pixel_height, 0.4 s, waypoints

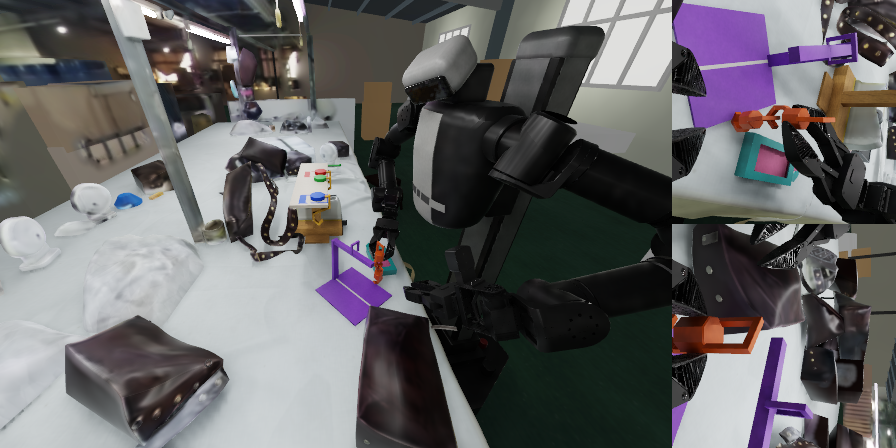R 139 527 659, -31 21 -93, -95 -1 32, 28. L 204 521 516, -40 49 78, 89 -1 46, 24. Camera 662, 0 52 86, 100 1 0

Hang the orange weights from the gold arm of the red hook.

R383248166499494500472 L410287142500500500501
